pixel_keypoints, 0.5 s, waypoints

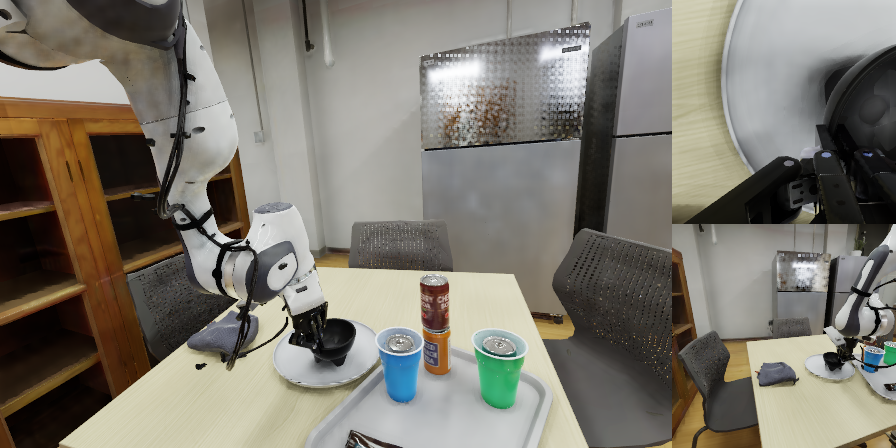R -41 270 723, 20 87 44, 42 -49 77, 6. Camera 501, -10 -97 -24

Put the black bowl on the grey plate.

R468621498479689501483678494
